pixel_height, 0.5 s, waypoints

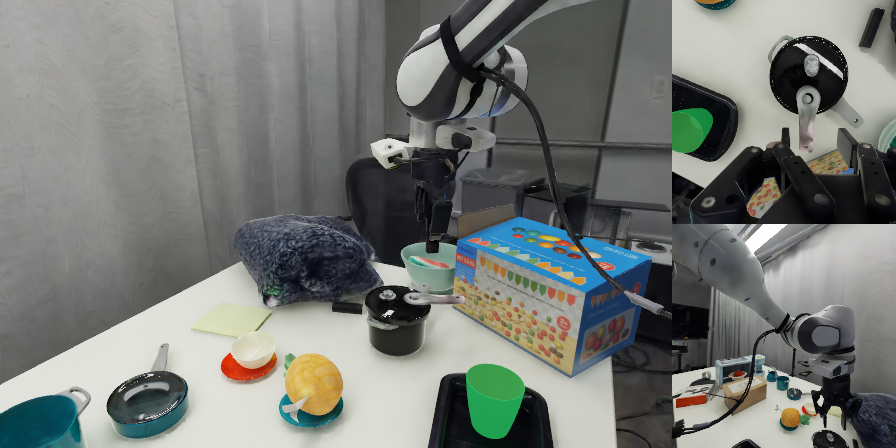R 157 266 681, -3 100 1, -5 -1 100, 50. Camera 479, -1 32 95, 100 2 0

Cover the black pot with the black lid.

R437243217498502497499
